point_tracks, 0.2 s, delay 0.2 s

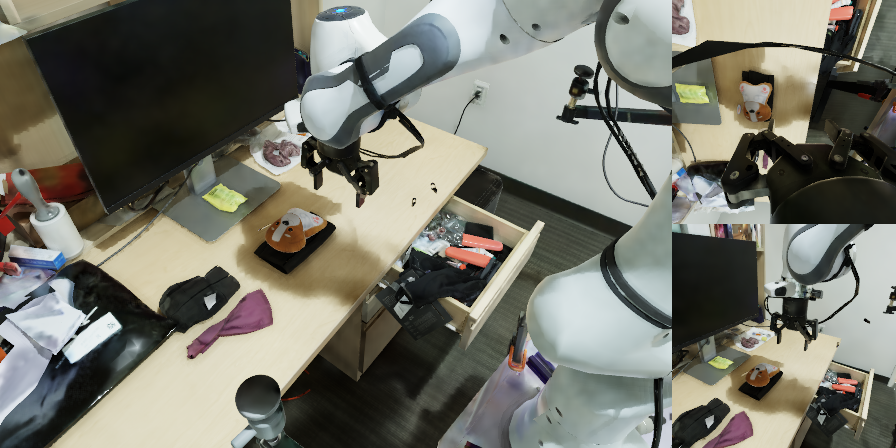R 5 -52 926, 0 70 71, 84 38 -38, 87. Camera 830, 0 -70 -72
0: (339.0, 144.1, 0.840)
1: (315.2, 186.1, 0.946)
2: (363.6, 206.8, 0.905)

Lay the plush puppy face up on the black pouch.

0: (338.3, 144.0, 0.838)
1: (314.4, 185.7, 0.944)
2: (363.0, 206.5, 0.904)
